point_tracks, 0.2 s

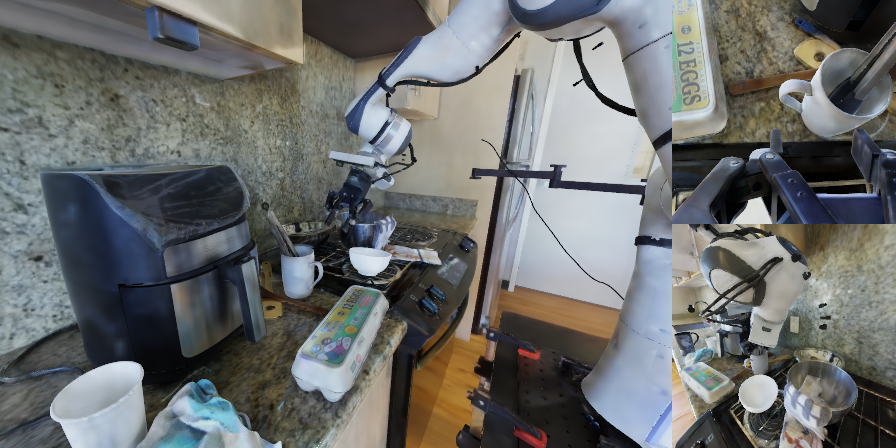R 1 5 737, -44 87 -22, -80 -26 54, 55. Camera 385, 1 -97 -26
0: (355.0, 189.0, 0.764)
1: (347.7, 229.7, 0.716)
2: (325.7, 222.3, 0.757)

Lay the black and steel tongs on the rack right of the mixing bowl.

0: (342.1, 191.6, 0.780)
1: (331.0, 228.3, 0.719)
2: (311.6, 222.7, 0.766)
